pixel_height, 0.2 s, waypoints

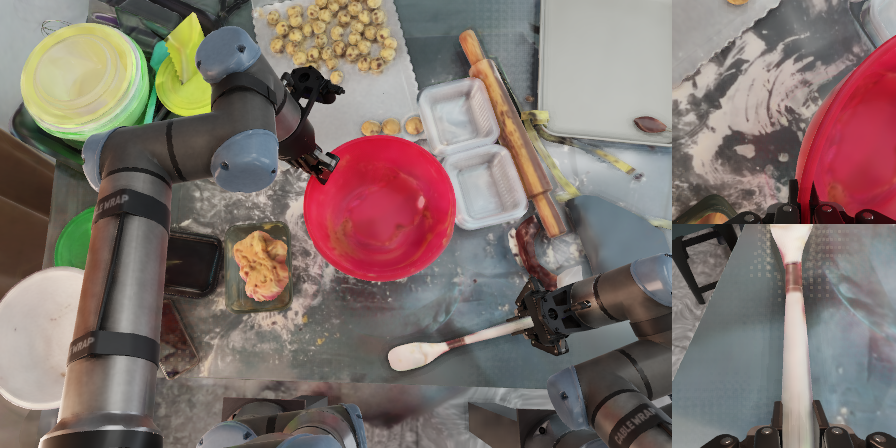R 257 971 75, -44 89 -12, -27 0 96, 22. L -93 796 318, 27 95 -14, 84 -30 -46, 7. Camera 1013, -8 96 28, 100 8 0

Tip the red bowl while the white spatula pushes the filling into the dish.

R516326042500500500478 L328204109499529500493
